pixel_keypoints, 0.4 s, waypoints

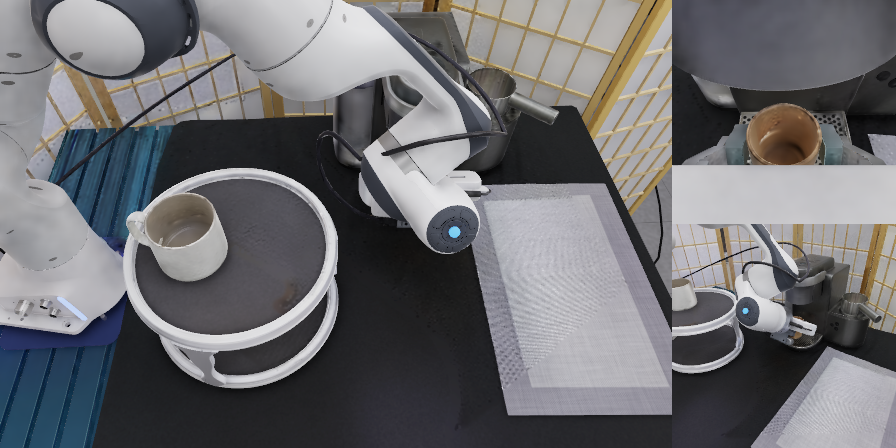R 136 -92 910, -4 -33 94, 100 -1 4, 54. Camera 785, 0 -58 -81

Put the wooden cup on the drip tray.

R588455526558426523594426521
